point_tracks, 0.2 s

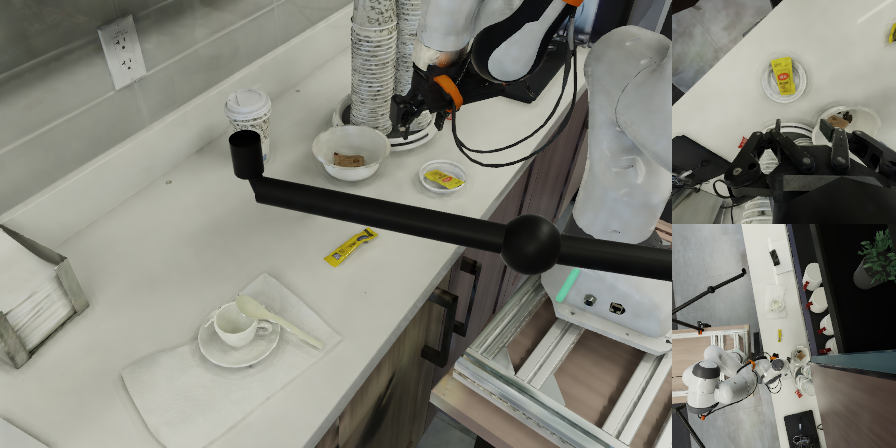R 163 -178 1124, -3 59 81, -92 29 -25, 71. Camera 729, -2 -74 -68
0: (431.6, 81.6, 1.027)
1: (442.4, 125.0, 1.136)
2: (400.0, 136.9, 1.113)

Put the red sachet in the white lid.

0: (455.4, 75.0, 1.041)
1: (458.4, 118.6, 1.152)
2: (421.7, 133.4, 1.116)
